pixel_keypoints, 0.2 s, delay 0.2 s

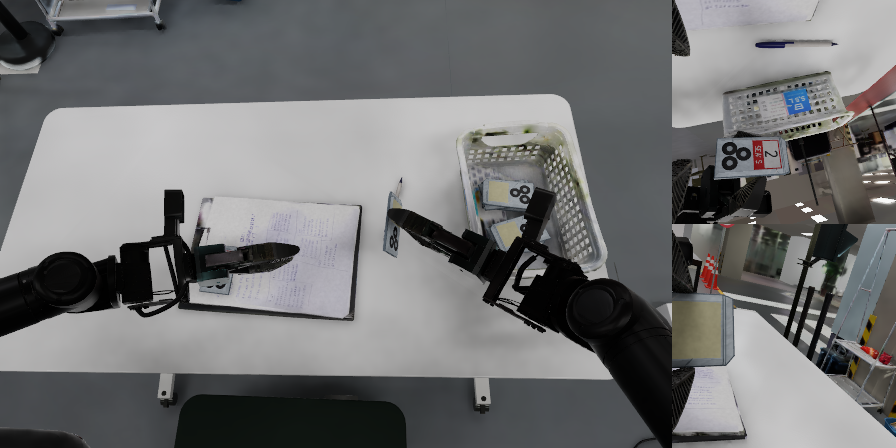R 95 -8 756, -76 -41 51, 43 28 86, 57. L -60 51 777, 96 -11 24, 21 -23 -95, 76. Camera 858, -7 -41 -91

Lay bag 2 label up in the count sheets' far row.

R599559515530493496538509485 L404559511476532481477549486
